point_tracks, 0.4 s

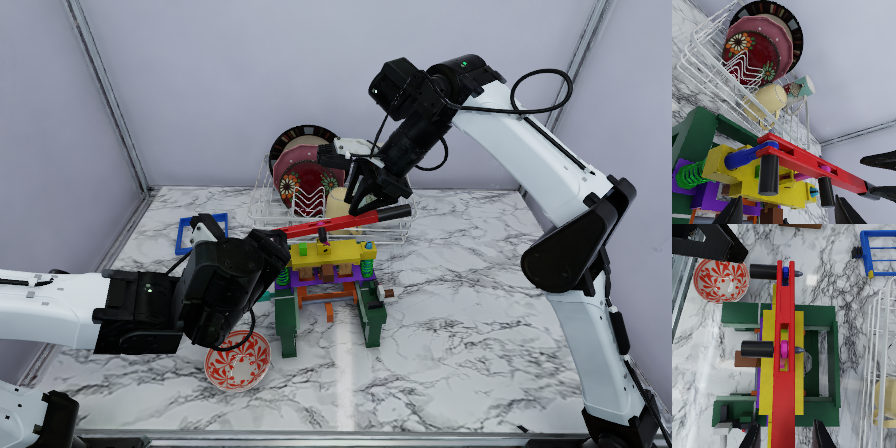R 31 -34 608, -59 65 48, -16 -68 72, 29. L -102 38 577, 25 -41 87, 56 -67 -48, 54. Camera 652, 2 -77 -64
0: (403.8, 150.1, 0.551)
1: (357.7, 213.4, 0.591)
2: (352.1, 194.8, 0.626)
10: (233.2, 291.9, 0.472)
11: (282.8, 232.5, 0.559)
12: (260.4, 262.8, 0.595)

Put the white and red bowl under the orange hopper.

0: (408.8, 151.6, 0.490)
1: (365.1, 223.4, 0.543)
2: (352.2, 199.4, 0.570)
10: (213.0, 245.3, 0.494)
11: (260.4, 210.4, 0.601)
12: (226.1, 234.1, 0.617)
